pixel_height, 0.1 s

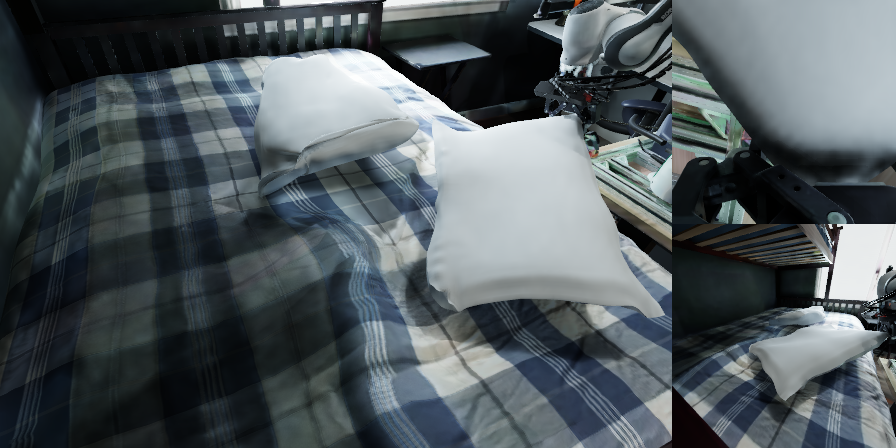R 702 567 1048, 26 96 0, -58 16 80, 83. Camera 749, 1 67 74, 100 -1 0

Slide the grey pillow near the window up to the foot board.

R574139183492506502501
